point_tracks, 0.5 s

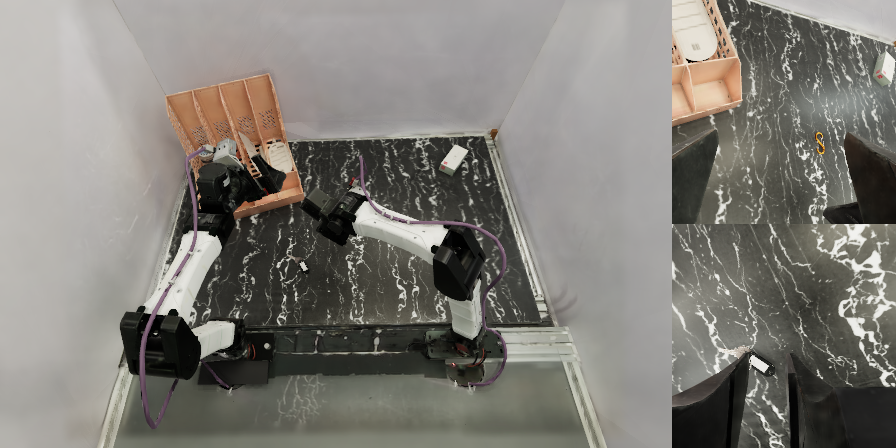R -9 24 946, 1 -2 100, 87 50 0, 27. L -180 -121 882, 33 -63 70, 83 -16 -54, 91. Camera 959, -3 -50 -86
0: (331.7, 234.8, 0.826)
1: (325.5, 228.3, 0.946)
2: (340.0, 236.7, 0.946)
10: (243.4, 205.0, 0.798)
11: (283.2, 173.0, 0.852)
12: (252.9, 182.8, 0.912)

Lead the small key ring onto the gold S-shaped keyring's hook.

0: (311.2, 242.6, 0.836)
1: (307.0, 241.8, 0.956)
2: (320.3, 251.4, 0.952)
